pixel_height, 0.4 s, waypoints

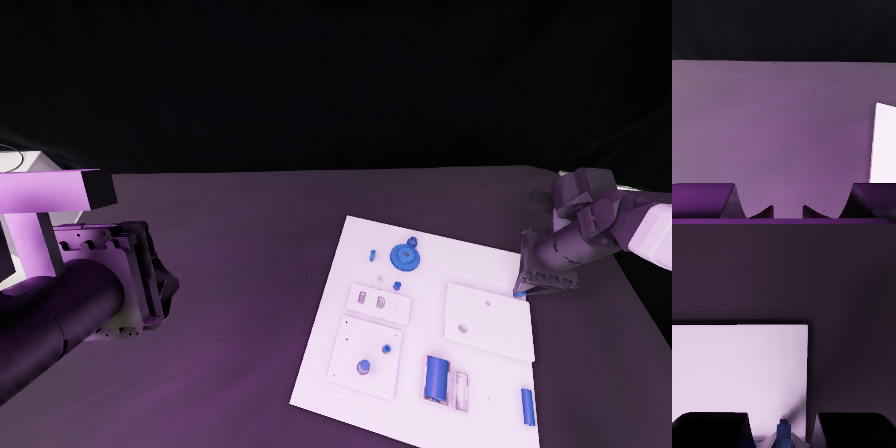R 348 515 183, 6 98 17, 96 -1 -27, 10. L -205 315 116, -4 67 74, 100 0 5, 25. Camera 547, 0 84 54, 100 0 0

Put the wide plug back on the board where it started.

R520289030501500501490 L160288232500500500499
